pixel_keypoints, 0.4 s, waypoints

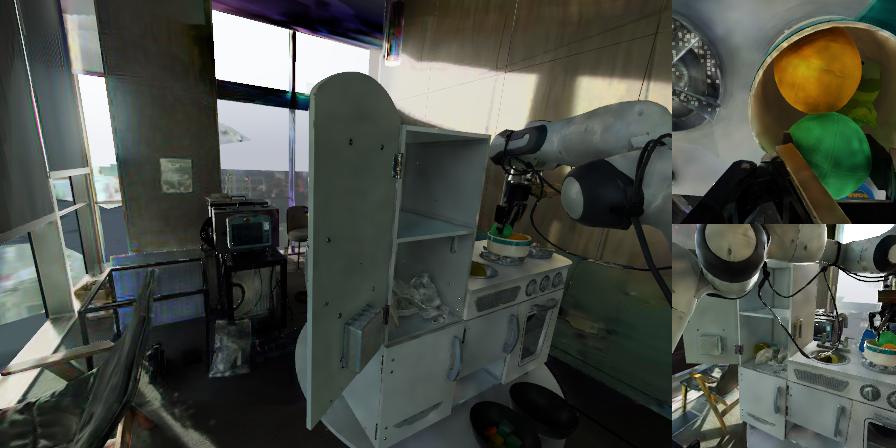R 571 21 919, -9 92 38, -87 11 -48, 52. Camera 759, 3 -97 -23

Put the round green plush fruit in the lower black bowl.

R690429458680482448674484469
